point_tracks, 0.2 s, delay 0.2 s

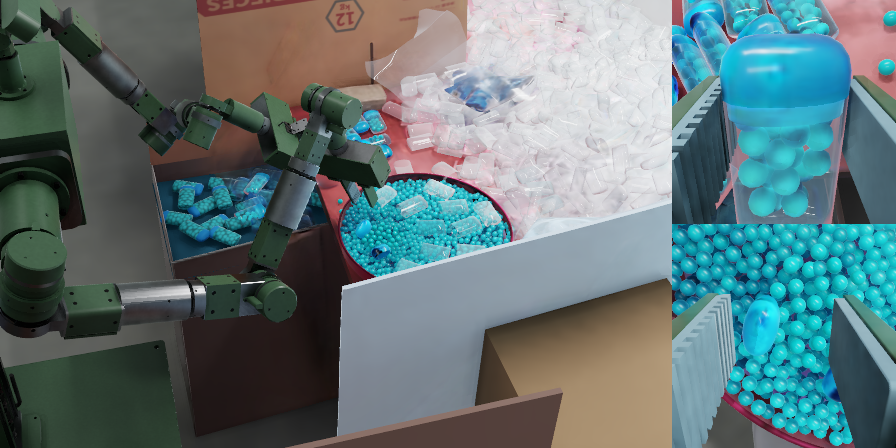R 52 -51 2031, 31 57 76, 84 21 -50, 33. L -41 -152 2221, 68 28 68, 23 81 -55, 36. Camera 1461, 0 -74 -67
0: (344.0, 158.0, 1.940)
1: (351.6, 194.2, 2.044)
2: (375.4, 199.8, 2.017)
10: (274.7, 131.5, 2.139)
11: (319.0, 161.2, 2.206)
12: (313.2, 140.6, 2.236)

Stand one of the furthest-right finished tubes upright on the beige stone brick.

0: (344.0, 158.0, 1.940)
1: (351.7, 194.3, 2.044)
2: (375.3, 199.9, 2.018)
10: (292.1, 119.8, 2.160)
11: (340.7, 135.2, 2.226)
12: (334.8, 127.2, 2.245)
